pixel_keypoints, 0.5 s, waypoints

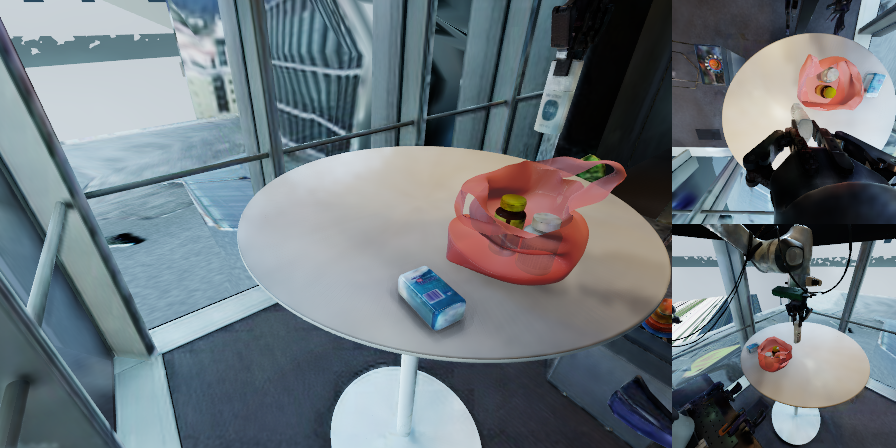R 390 -264 548, 4 86 51, -85 30 -44, 29. Camera 375, -5 -86 -51

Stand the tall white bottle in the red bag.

R771134372744274377739276393
